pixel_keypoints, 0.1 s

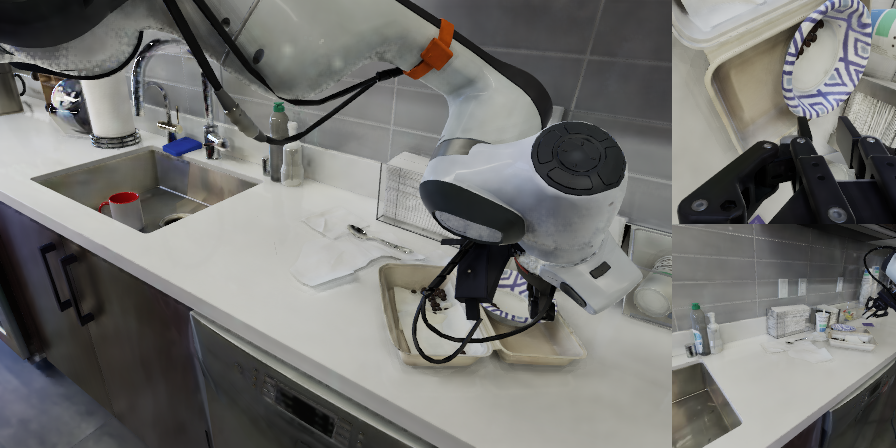R 296 95 639, 29 44 85, 21 -90 39, 26. Camera 509, 3 -88 -47

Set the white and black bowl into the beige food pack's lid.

done
